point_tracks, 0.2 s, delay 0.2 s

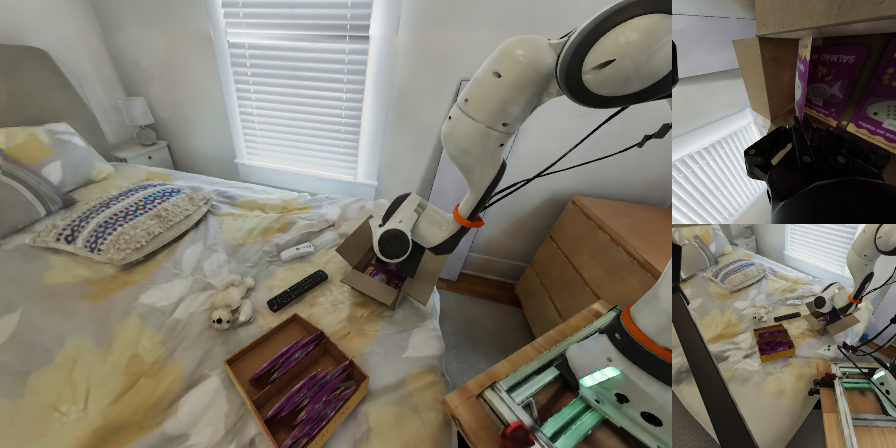R 178 77 875, 15 10 98, -44 90 -2, 12. Camera 624, 4 -83 -56
0: (387.9, 245.3, 0.756)
1: (387.9, 241.6, 0.875)
2: (384.0, 249.8, 0.874)

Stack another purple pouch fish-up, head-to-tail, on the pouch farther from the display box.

0: (386.9, 245.4, 0.757)
1: (388.9, 237.8, 0.876)
2: (381.0, 253.8, 0.875)
